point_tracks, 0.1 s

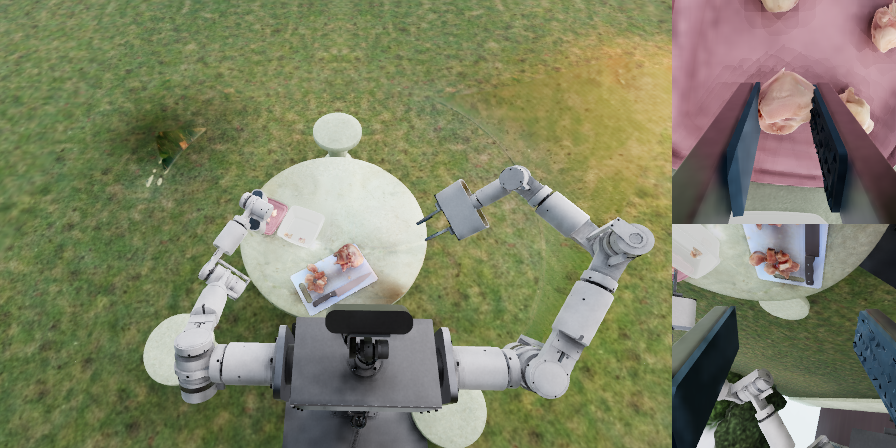R 290 20 1146, -67 46 58, 40 88 -24, 51. L -303 -19 1529, 3 20 98, 5 -98 20, 21. Camera 1355, -2 -50 -87
0: (456.9, 212.4, 1.076)
1: (420.0, 220.7, 1.154)
2: (430.0, 239.9, 1.137)
10: (259.7, 213.4, 1.411)
11: (266.8, 215.1, 1.533)
12: (266.0, 224.4, 1.525)

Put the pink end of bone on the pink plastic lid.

0: (456.9, 212.5, 1.076)
1: (420.0, 220.8, 1.154)
2: (429.9, 239.8, 1.137)
10: (258.8, 214.0, 1.413)
11: (266.0, 215.8, 1.534)
12: (265.3, 223.7, 1.528)
